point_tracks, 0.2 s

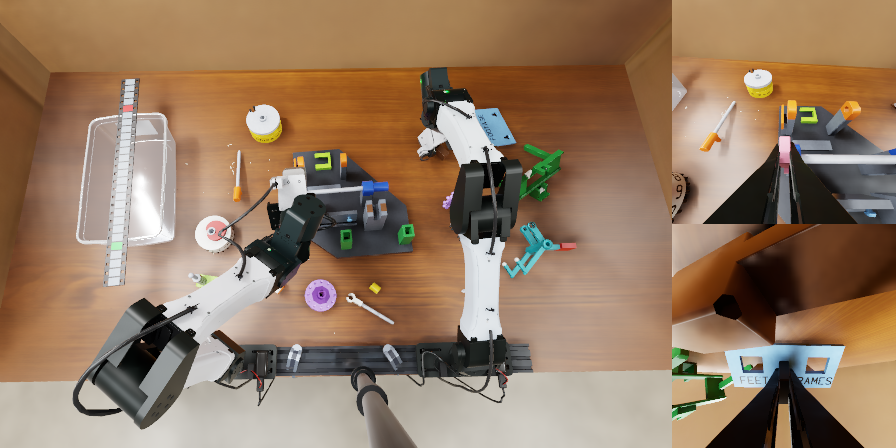R 331 -232 971, 63 1 77, -33 -90 28, 10. L -86 -73 824, -6 -67 74, 100 -8 0, 10. Camera 894, -1 -30 -95
0: (446.8, 122.5, 0.878)
1: (468.5, 137.7, 0.967)
2: (463.5, 127.8, 0.975)
10: (294.8, 227.5, 0.735)
11: (303.0, 189.5, 0.824)
12: (289.3, 190.7, 0.824)

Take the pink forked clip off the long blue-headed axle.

0: (446.8, 122.5, 0.878)
1: (467.7, 136.0, 0.968)
2: (464.4, 129.5, 0.974)
10: (293.5, 225.8, 0.721)
11: (299.6, 187.5, 0.810)
12: (290.3, 188.3, 0.810)
